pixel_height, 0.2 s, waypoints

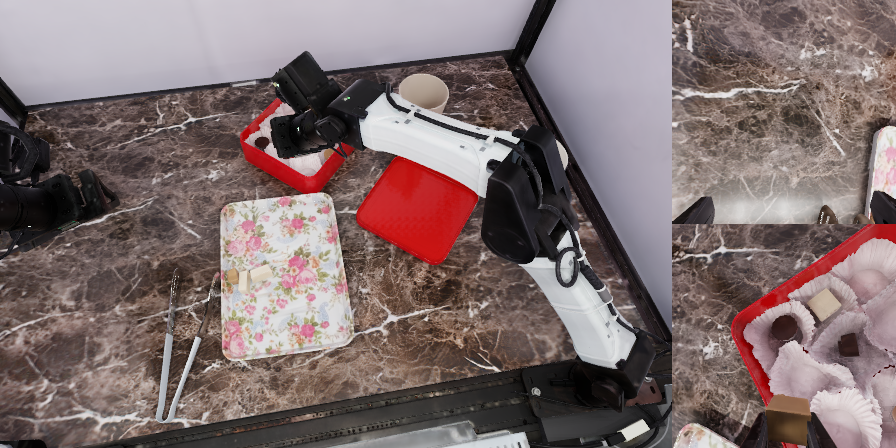R -92 615 511, -47 77 44, 86 27 44, 23. L -387 575 336, 13 88 46, 91 -29 29, 95. Camera 716, 0 88 48, 100 0 0

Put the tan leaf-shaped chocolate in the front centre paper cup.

R282131105500503508477 L085213141500500500500
